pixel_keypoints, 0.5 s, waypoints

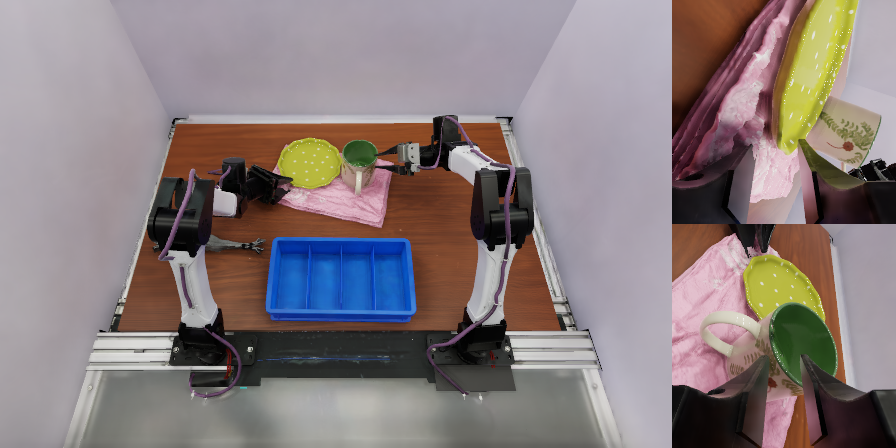R 117 -171 1036, -98 5 19, -8 -98 -16, 26. L -148 -116 1130, 50 -35 80, 28 -80 -53, 34. Camera 947, 0 -51 -86

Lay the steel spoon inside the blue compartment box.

R580404504536421502535399504 L428452507455421505452448509
